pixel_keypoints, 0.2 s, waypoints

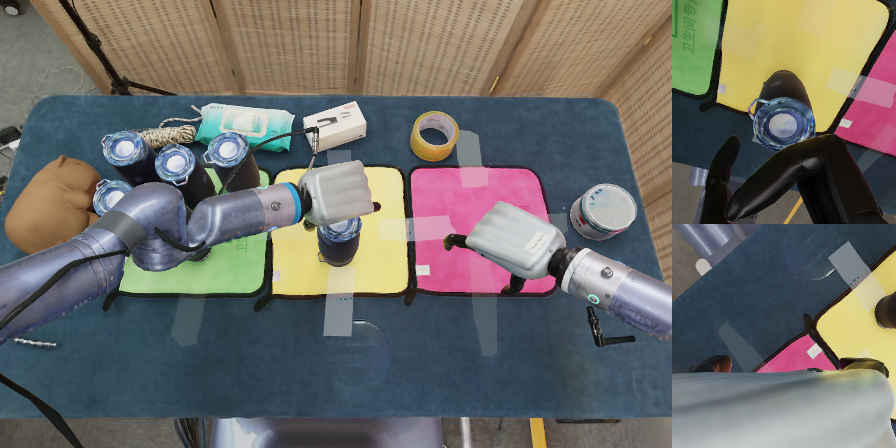R 217 65 655, -17 52 84, -76 -61 23, 93, tips -11 78 136, -19 155 142, -27 81 91, -40 84 74, -56 80 64. L 5 -15 705, 5 47 88, 94 -31 12, 87, tips 21 76 136, 32 148 144, 34 79 85, 49 83 74, 61 81 59. Camera 865, 0 -35 -94

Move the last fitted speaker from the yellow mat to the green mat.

R684503499676602499611527501t500501499i500500500 L500424504535472505470504503t500500500i500499500
